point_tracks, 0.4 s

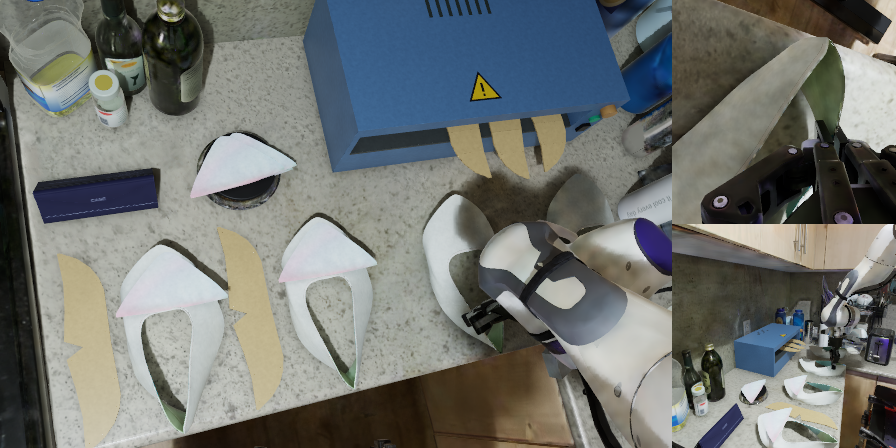R 211 145 962, -39 36 85, -76 39 -52, 5. Camera 953, 22 -27 -94
0: (522.4, 297.7, 0.860)
1: (477.3, 313.9, 0.968)
2: (466.8, 321.5, 0.955)

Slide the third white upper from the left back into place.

0: (523.5, 297.2, 0.860)
1: (477.1, 314.2, 0.967)
2: (468.7, 320.3, 0.956)
